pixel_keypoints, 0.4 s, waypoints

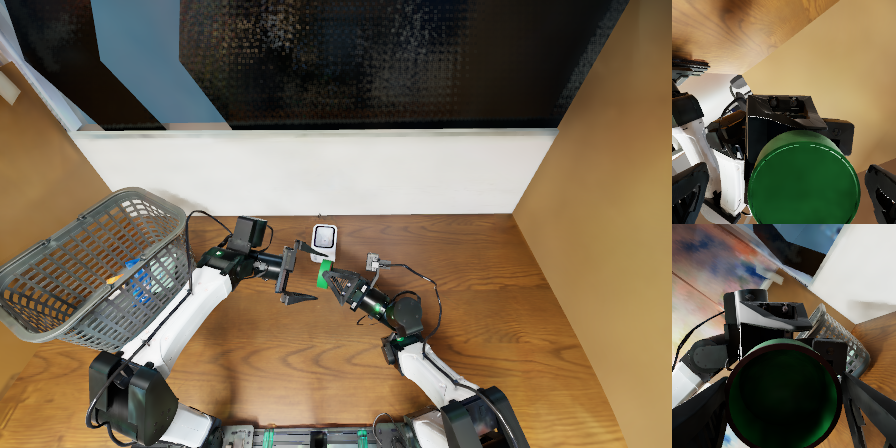R -14 117 672, -84 -52 13, 11 6 99, 67. L -44 121 679, 95 23 21, 22 -97 9, 97. Camera 916, 0 -64 -77

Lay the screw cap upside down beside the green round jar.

R545616522498575565507574540 L358540431421512479407585519
